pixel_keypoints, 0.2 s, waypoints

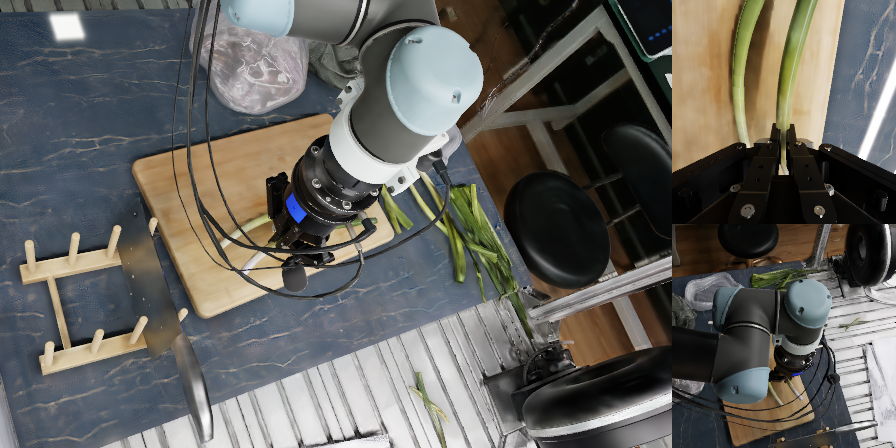R -74 24 789, -40 38 83, 51 85 -14, 7. Camera 762, 40 -39 -83

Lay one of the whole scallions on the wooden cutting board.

R472482525437525522444543523
